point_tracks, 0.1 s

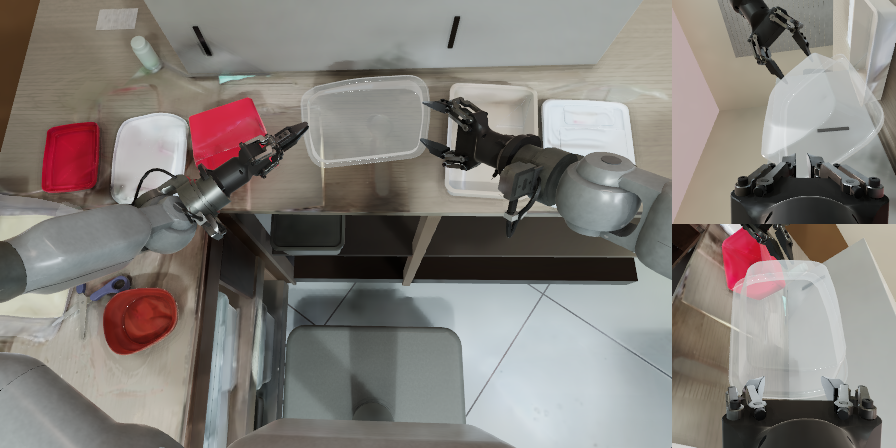R 152 -172 791, -58 -43 69, -5 -83 -56, 66. L -57 -166 806, 82 -57 6, 7 20 98, 15. Camera 918, -7 -30 -95
0: (482.4, 144.9, 0.708)
1: (424.4, 146.1, 0.815)
2: (427.6, 97.6, 0.767)
10: (245.1, 166.7, 0.800)
11: (304.3, 131.6, 0.823)
12: (301.6, 123.7, 0.789)

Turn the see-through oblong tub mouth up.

0: (478.7, 157.3, 0.711)
1: (418.7, 149.1, 0.811)
2: (422.5, 104.2, 0.753)
10: (246.6, 165.8, 0.805)
11: (307.5, 132.0, 0.817)
12: (304.7, 127.0, 0.783)
